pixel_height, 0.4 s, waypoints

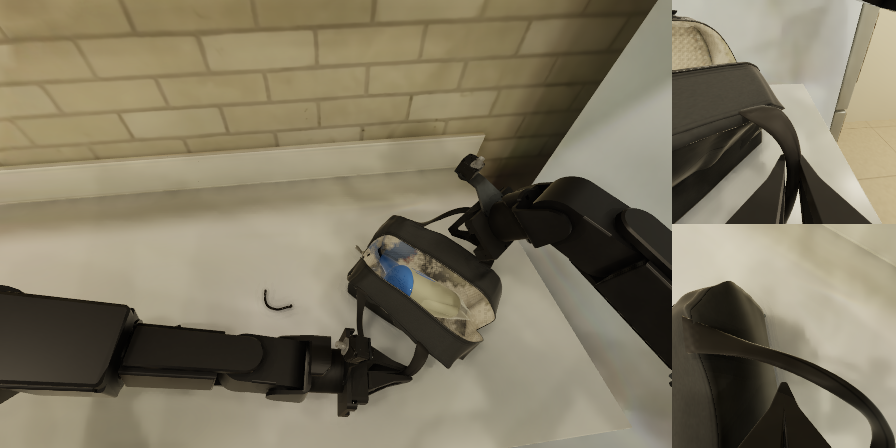R 202 403 310, -38 81 44, 74 -1 67, 0. L 97 478 105, 98 18 -1, -1 -4 -100, 9. Base. Camera 569, 0 78 63, 100 0 0

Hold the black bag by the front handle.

R454232161499500500500 L408351112497494502491 B500500500
